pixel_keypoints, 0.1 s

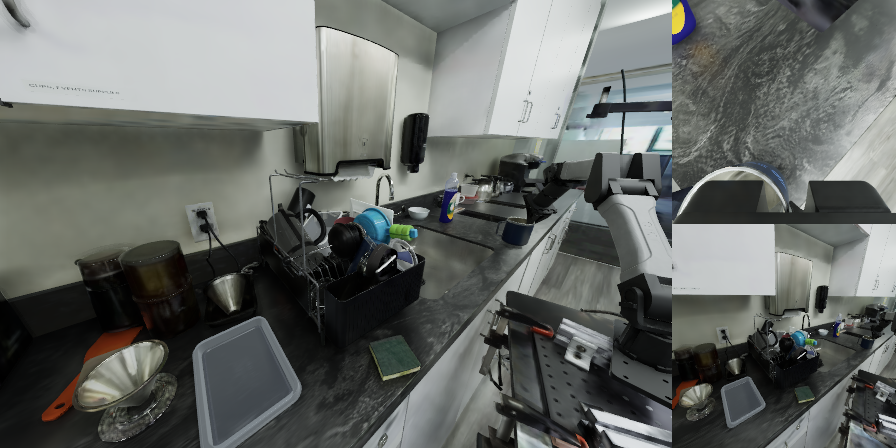R 805 1 869, 7 56 82, 99 4 -12, 4. Camera 410, -1 -94 -35

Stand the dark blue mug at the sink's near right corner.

R715475502690501501694502503
